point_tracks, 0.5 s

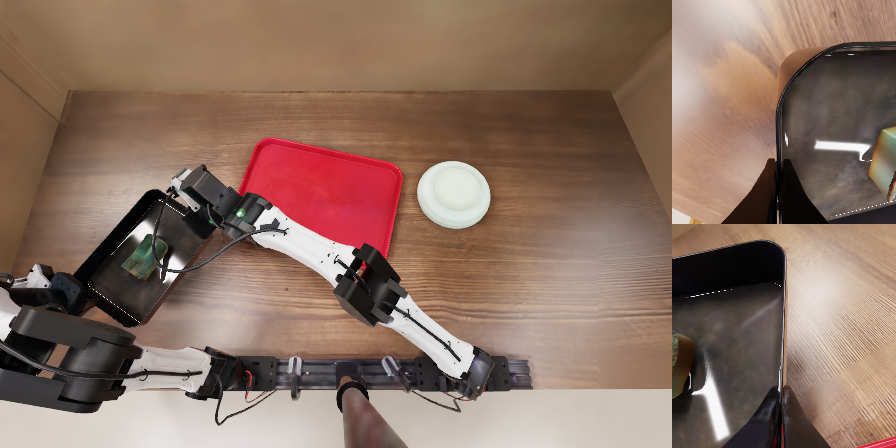R -323 -25 816, -71 -2 71, 52 -70 49, 3. L -502 159 749, 14 16 98, 52 -85 6, 3. Camera 866, 0 -35 -94
0: (217.8, 213.0, 0.731)
1: (188.7, 216.5, 0.810)
2: (196.0, 209.4, 0.822)
10: (38.3, 304.4, 0.632)
11: (96.2, 296.2, 0.750)
12: (89.9, 305.8, 0.748)

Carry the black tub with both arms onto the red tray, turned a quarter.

0: (236.5, 214.6, 0.729)
1: (207.4, 213.6, 0.811)
2: (214.2, 208.1, 0.821)
10: (55.8, 289.8, 0.642)
11: (110.7, 286.1, 0.759)
12: (104.7, 293.8, 0.758)
